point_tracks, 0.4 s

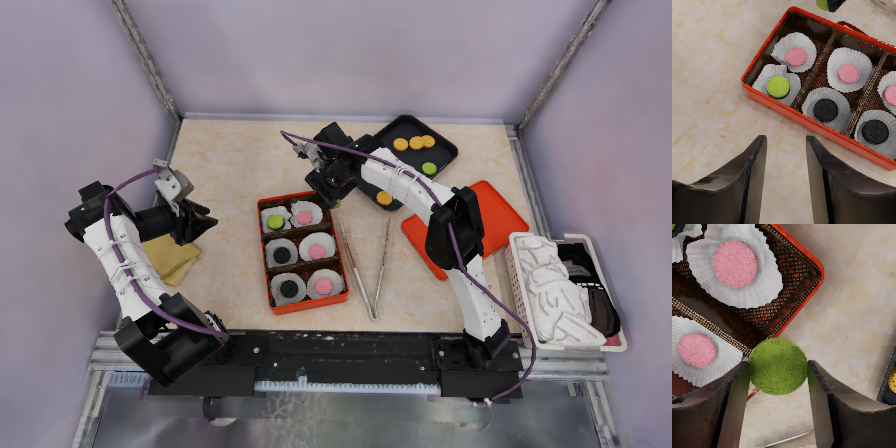R -11 -66 970, -36 22 91, 65 -64 41, 43. L -274 -19 780, 69 -34 64, 65 67 -35, 29. Camera 932, 1 -48 -88
0: (349.4, 185.2, 0.861)
1: (323.9, 206.7, 0.957)
2: (339.4, 192.3, 0.983)
10: (151.4, 235.5, 0.704)
11: (214.3, 223.0, 0.771)
12: (202.2, 207.7, 0.788)

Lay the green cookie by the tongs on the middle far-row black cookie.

0: (309.9, 216.5, 0.806)
1: (286.6, 235.2, 0.901)
2: (298.6, 219.5, 0.923)
10: (151.4, 235.7, 0.704)
11: (214.5, 223.2, 0.771)
12: (202.1, 207.6, 0.789)
